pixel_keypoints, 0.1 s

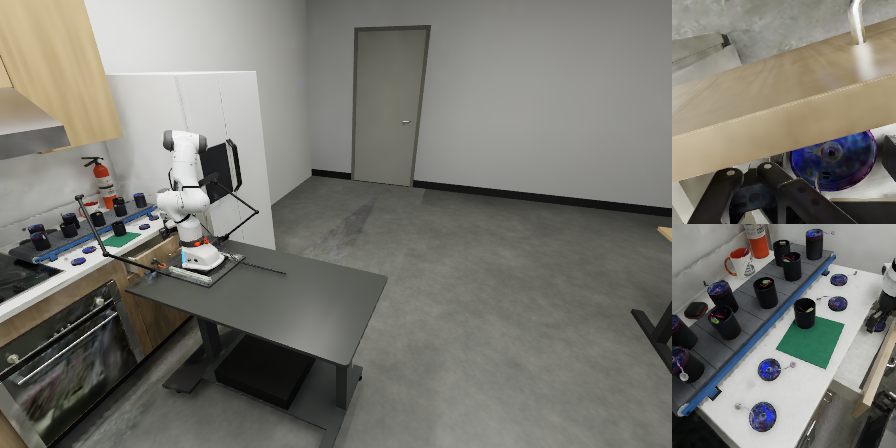R -1018 105 2016, -5 88 48, -60 36 -72, 71. Camera 1081, 0 -89 -45

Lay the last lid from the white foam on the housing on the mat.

R336500500343523493335527508
